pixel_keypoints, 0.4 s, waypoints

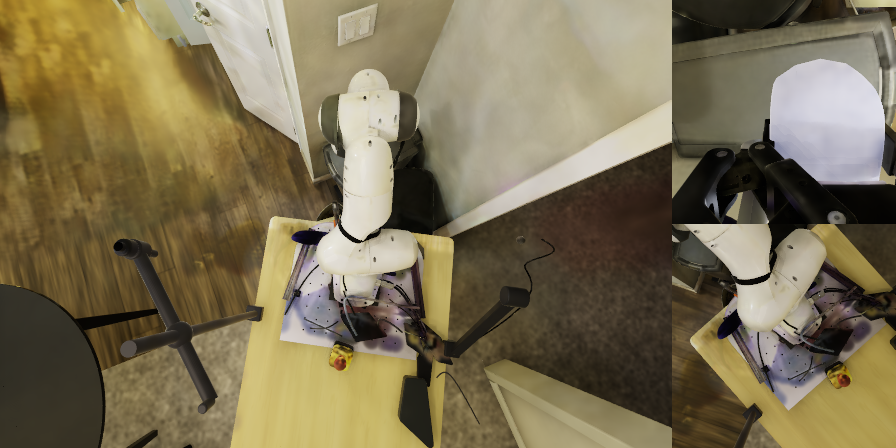R 114 -341 1418, 13 17 98, -93 35 7, 68. Camera 1208, 0 -19 -98

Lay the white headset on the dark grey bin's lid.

R532375606538385599528392596
